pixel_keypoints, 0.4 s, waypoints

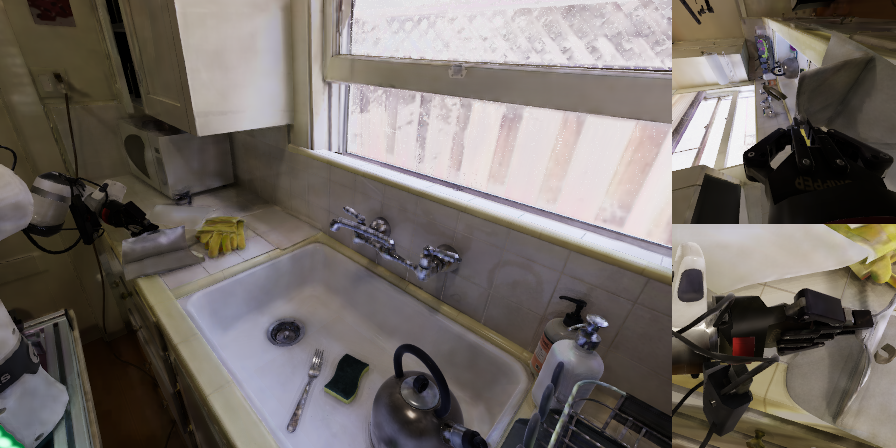R -532 17 945, 92 34 -19, -16 77 62, 9. Camera 559, 2 -88 -47

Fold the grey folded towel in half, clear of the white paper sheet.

R286487500317505502318513497
